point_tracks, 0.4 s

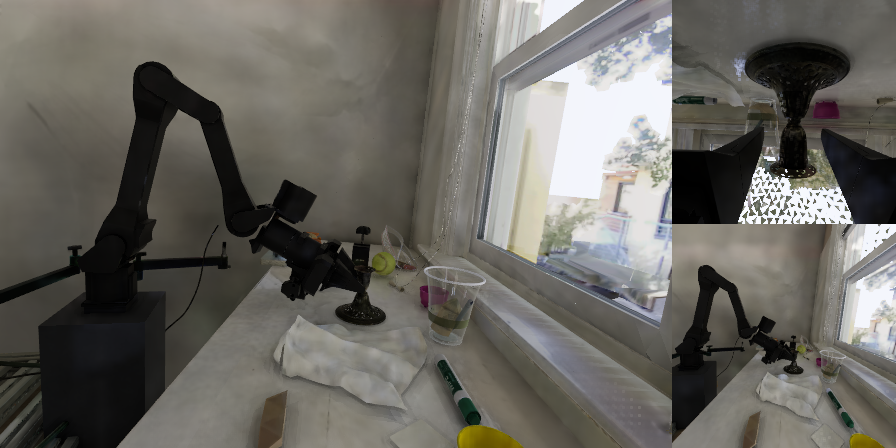R 42 107 603, 87 49 -3, 11 -13 99, 54. Camera 248, 8 -99 -14
0: (302.4, 250.0, 0.607)
1: (358.2, 288.8, 0.567)
2: (359.7, 276.4, 0.640)

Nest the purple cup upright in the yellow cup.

0: (291.7, 244.1, 0.607)
1: (346.6, 282.4, 0.568)
2: (349.5, 270.9, 0.640)
